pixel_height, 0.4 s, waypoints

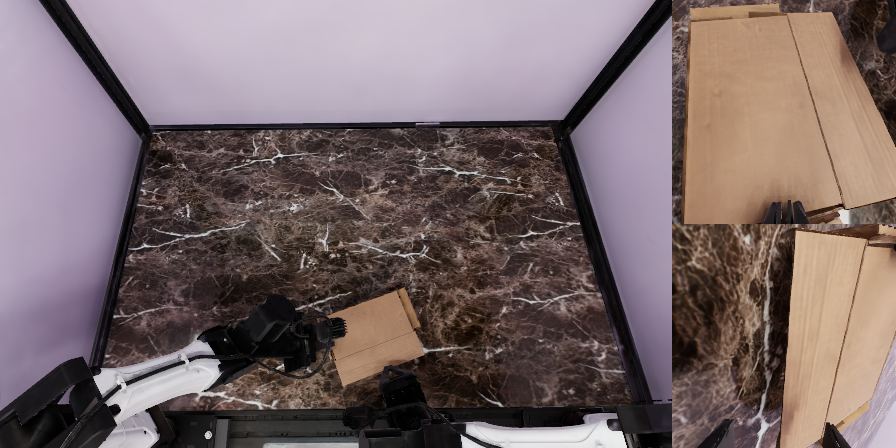R 104 834 52, -17 78 60, -27 -63 73, 50. L -22 843 126, 75 66 9, 17 -5 -98, 2. Camera 908, -1 91 42, 100 1 0

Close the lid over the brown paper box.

R385375073509499507501 L322349082508518465501
